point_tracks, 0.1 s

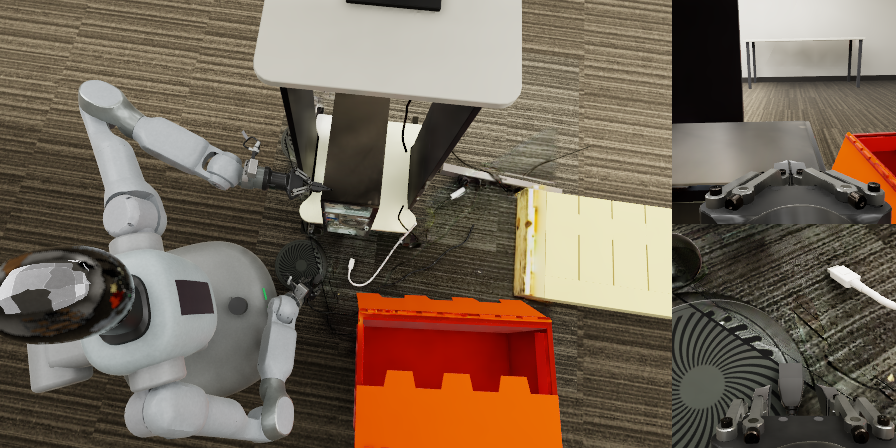R -80 232 1624, 34 -20 92, 78 61 -15, 42. L -19 -99 1151, 97 15 16, -11 96 -24, 0. Camera 1655, 0 -25 -97
0: (304.1, 291.7, 1.513)
1: (310.4, 276.3, 1.629)
2: (322.1, 285.9, 1.619)
10: (287.8, 182.3, 1.131)
11: (328.9, 192.7, 1.148)
12: (329.7, 186.2, 1.153)

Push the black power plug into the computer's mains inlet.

0: (304.2, 291.4, 1.520)
1: (310.5, 276.1, 1.635)
2: (322.2, 285.6, 1.626)
10: (287.5, 182.9, 1.136)
11: (328.3, 193.5, 1.156)
12: (329.1, 187.0, 1.160)
